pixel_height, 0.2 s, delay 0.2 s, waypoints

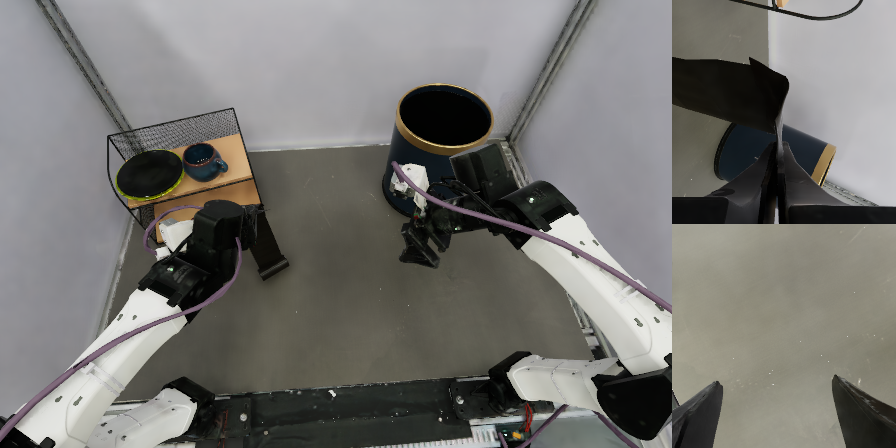R 132 596 357, -71 67 24, 35 3 94, 76. L -174 593 419, -14 47 87, -7 -88 47, 3. Camera 858, 0 84 55, 100 0 0

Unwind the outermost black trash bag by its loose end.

R373211309506481531493 L246199324492499500497
